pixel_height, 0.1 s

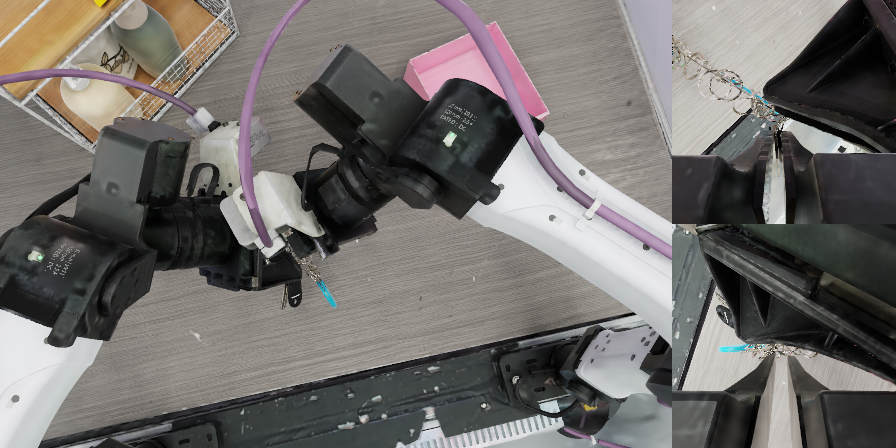R -37 533 80, -65 66 -39, -50 2 86, 13. L -55 532 53, 67 72 15, 74 -65 -18, 5. Camera 764, 0 98 18, 100 0 0

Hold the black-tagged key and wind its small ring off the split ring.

R307237234500500500499 L287266231500500500495
